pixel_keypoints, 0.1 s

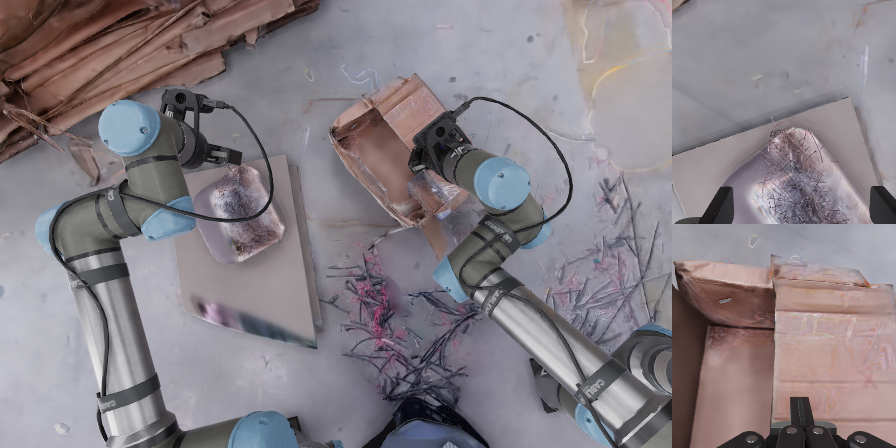R 183 -181 919, -26 -41 87, 77 -63 -7, 0. L -253 -141 875, 11 -5 99, 98 17 -10, 88. Camera 1110, -10 1 -100

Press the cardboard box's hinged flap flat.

R609400504579383504586374504 L354388500404405500356394500
